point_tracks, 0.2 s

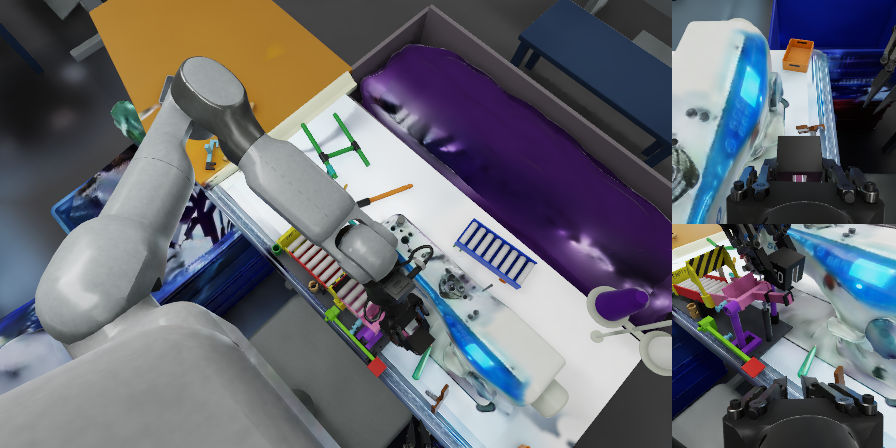R 160 398 879, 5 -47 88, 100 7 -2, 18. L 168 239 893, 44 68 59, -71 66 -24, 44. Camera 1086, 0 -34 -94
0: (423.6, 483.6, 0.773)
1: (406.8, 423.2, 0.879)
2: (425.7, 424.7, 0.878)
10: (397.7, 308.1, 0.823)
11: (408.4, 353.3, 0.886)
12: (429.4, 330.4, 0.901)

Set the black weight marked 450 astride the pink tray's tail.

0: (423.7, 483.6, 0.773)
1: (406.5, 423.2, 0.879)
2: (426.1, 424.7, 0.878)
10: (396.0, 308.4, 0.830)
11: (413.7, 345.3, 0.899)
12: (420.2, 338.2, 0.903)
